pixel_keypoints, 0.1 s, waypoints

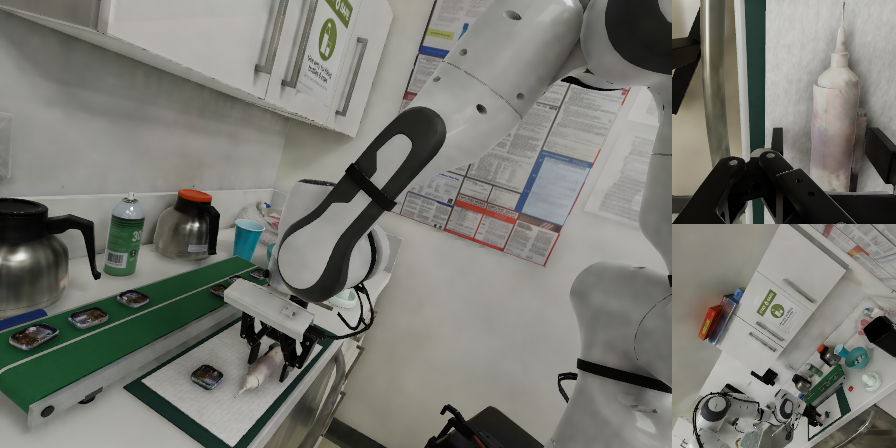R -122 257 589, -28 93 24, -89 -35 29, 63. Camera 432, 29 -93 -23

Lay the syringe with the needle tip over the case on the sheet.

R445633507446735505411704502
